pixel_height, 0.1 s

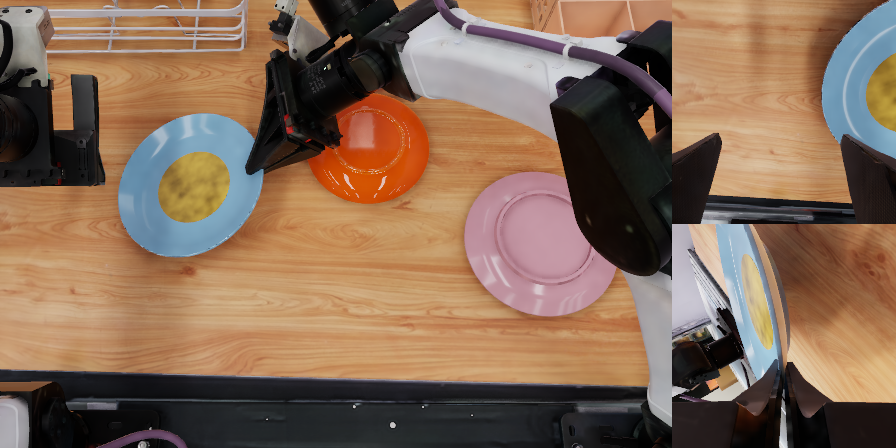R -96 624 307, -80 58 -16, 57 81 9, 3. L -297 575 272, -4 91 42, 100 3 2, 84. Camera 698, -1 94 35, 100 1 0

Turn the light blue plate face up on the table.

R261160059501500499497 L078184125506513509495
